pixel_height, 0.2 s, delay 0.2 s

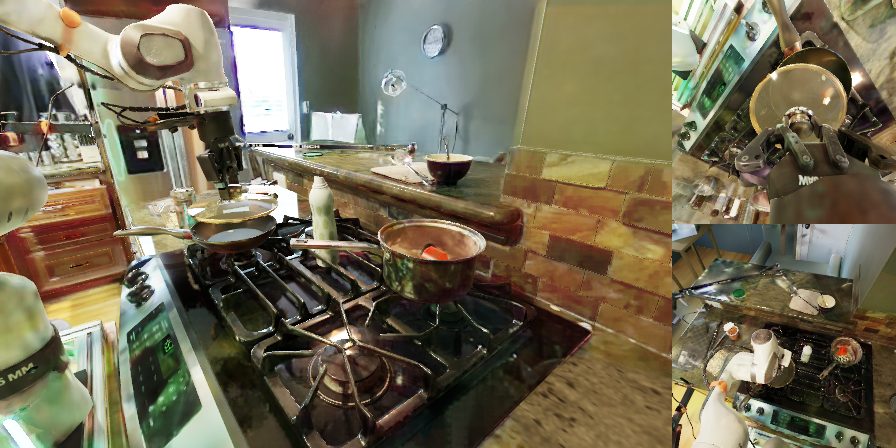R -233 186 696, 12 99 -2, 20 0 98, 43. Camera 378, 0 36 93, 100 1 0

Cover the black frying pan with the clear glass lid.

R238196174501507499460
